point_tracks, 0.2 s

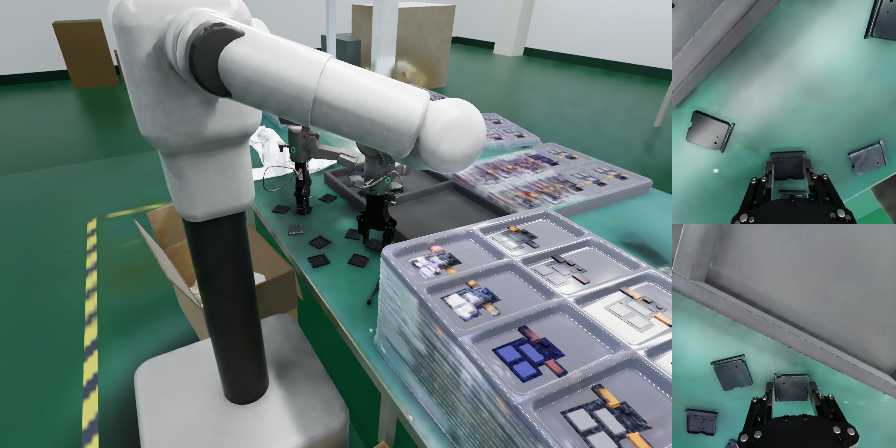R 92 42 942, 1 85 53, 84 28 -46, 42. L -87 -46 1092, 1 86 50, -17 50 -85, 35. Camera 545, -1 -85 -52
0: (377.7, 196.4, 0.879)
1: (363.8, 237.8, 0.956)
2: (387.3, 245.7, 0.928)
10: (301.8, 165.6, 1.032)
11: (301.7, 211.7, 1.069)
12: (306.4, 202.4, 1.116)

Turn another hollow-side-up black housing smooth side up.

0: (377.7, 194.6, 0.877)
1: (361.2, 235.5, 0.957)
2: (390.2, 245.1, 0.922)
10: (301.3, 157.7, 1.039)
11: (302.5, 204.2, 1.065)
12: (305.8, 198.8, 1.105)
